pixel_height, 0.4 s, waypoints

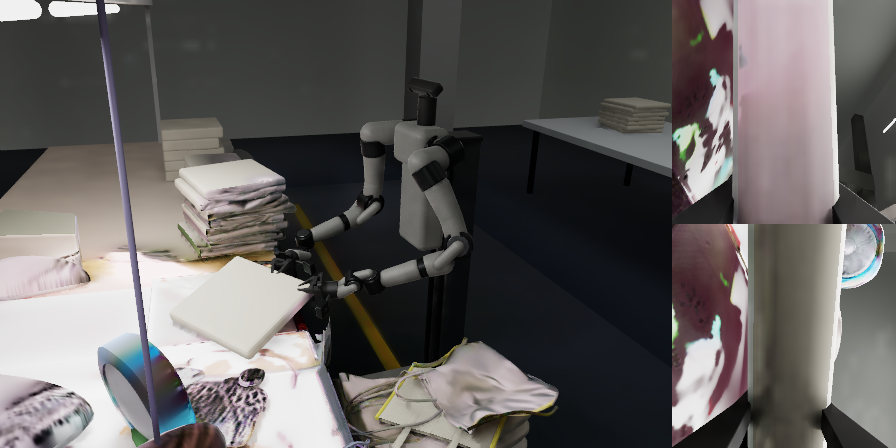R -202 842 1766, -37 24 -90, -15 -97 -20, 29. L -124 848 1684, -99 13 9, -15 -97 -21, 29. Camera 942, 0 34 94, 100 0 0

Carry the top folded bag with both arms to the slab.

R275284090499501500471 L297297085500500500471
